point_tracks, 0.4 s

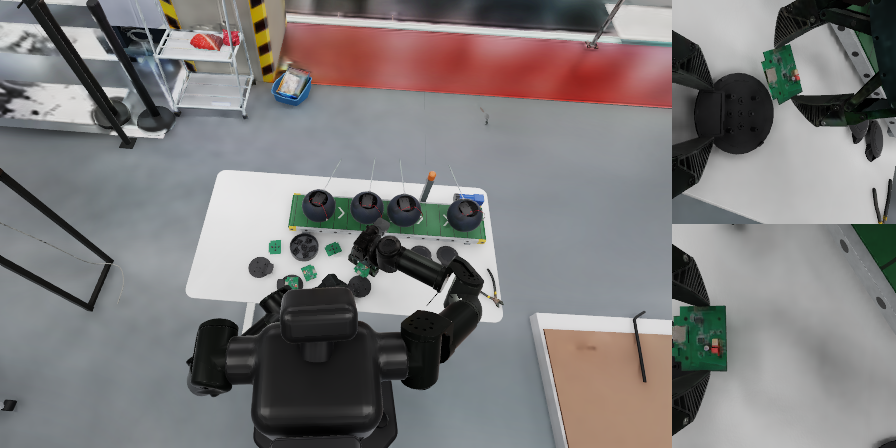R 103 174 1463, 2 49 87, 81 51 -31, 60. L 50 254 1438, 66 -2 75, 49 77 -41, 43. Camera 1395, 1 -48 -88
0: (364.1, 256.4, 1.359)
1: (354.3, 263.8, 1.475)
2: (371.5, 275.1, 1.451)
10: (327.7, 296.6, 1.348)
11: (353.5, 298.5, 1.425)
12: (345.0, 284.5, 1.451)

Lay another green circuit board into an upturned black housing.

0: (363.6, 268.5, 1.337)
1: (357.2, 274.5, 1.455)
2: (367.4, 289.1, 1.424)
10: (327.7, 296.5, 1.348)
11: (353.0, 297.7, 1.427)
12: (345.5, 285.3, 1.450)
